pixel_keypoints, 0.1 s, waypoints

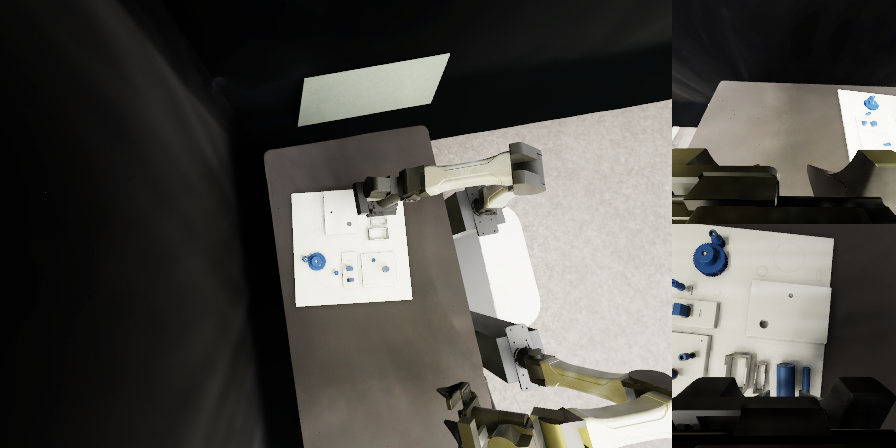R 150 -62 1021, -35 20 91, -16 -97 15, 44. L 270 450 769, -72 23 65, -19 -97 14, 73. Camera 1058, -1 -16 -99

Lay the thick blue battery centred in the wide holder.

R565456500546484500544460499 L659782500604742501613800501
